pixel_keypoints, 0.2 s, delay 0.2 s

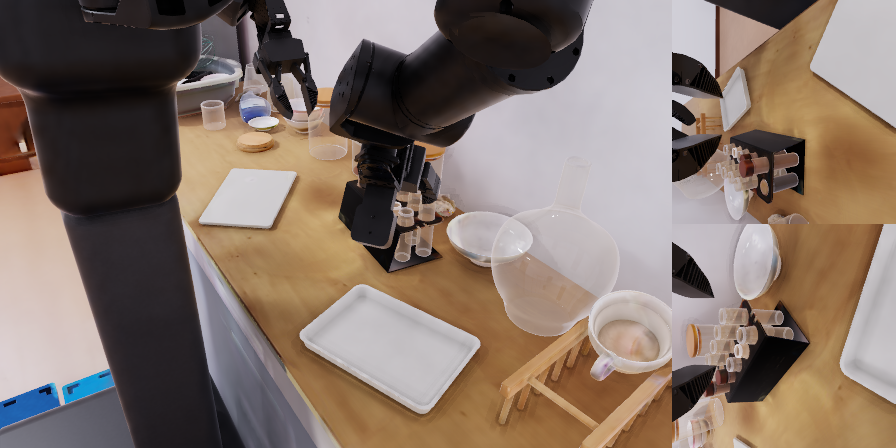R 106 -50 843, 23 25 94, -94 -17 28, 65. L -71 -222 1047, 30 94 -17, 90 -23 37, 37. Camera 580, 0 -85 -53

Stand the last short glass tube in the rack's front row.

R555405471594453474538440477 L447250500478328501450335499
